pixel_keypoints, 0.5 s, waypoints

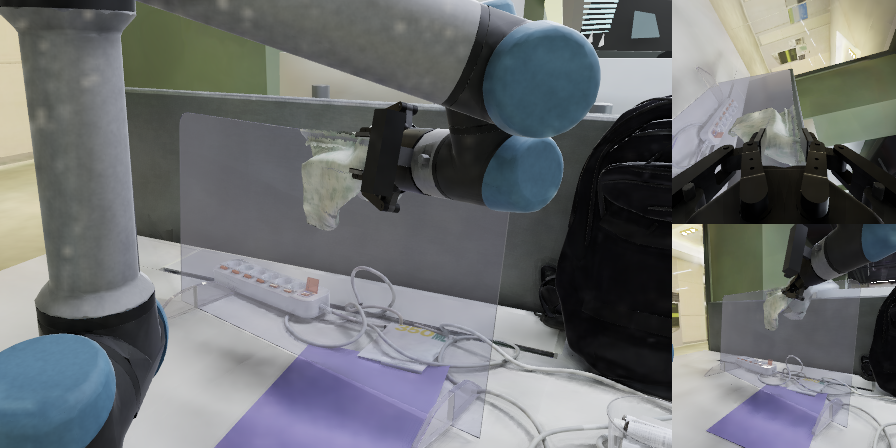R 38 -93 800, -48 -16 86, 17 -98 -9, 40. Camera 555, 0 -95 -31

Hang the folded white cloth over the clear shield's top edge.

R587405462525441468536347466
